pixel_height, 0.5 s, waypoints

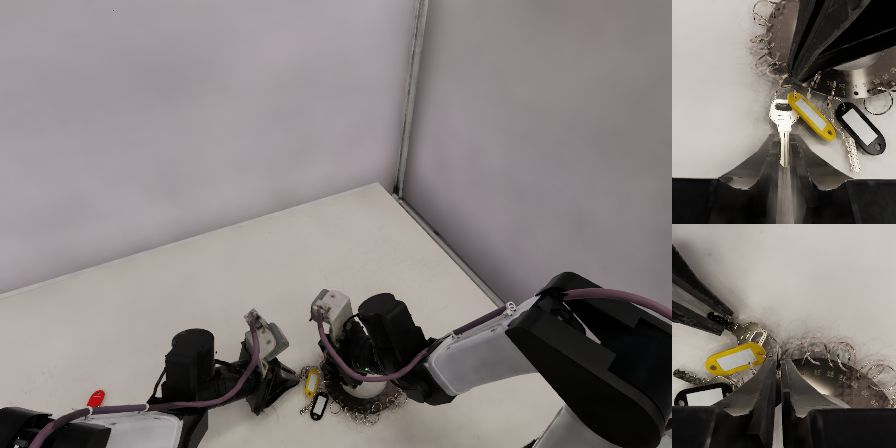R -16 683 404, -74 53 42, 50 1 87, 6. L -74 688 383, 81 33 49, 53 -2 -85, 6. Camera 714, 0 66 75, 100 0 0

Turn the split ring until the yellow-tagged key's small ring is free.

R326362033501500500515 L292374027500500500494
